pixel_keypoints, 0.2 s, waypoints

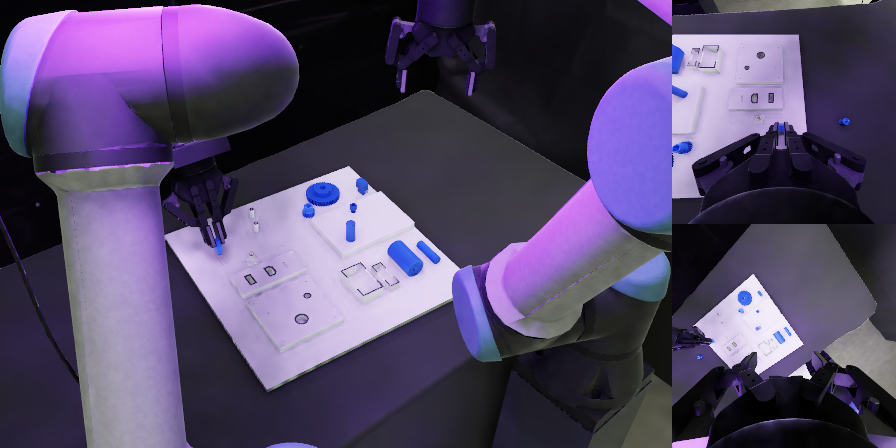R 141 -193 1013, -2 75 66, 100 6 -4, 85. L -198 16 1162, 26 93 26, -85 35 -40, 9. Camera 835, 0 -76 -65

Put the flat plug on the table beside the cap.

L312477450331588452343581450
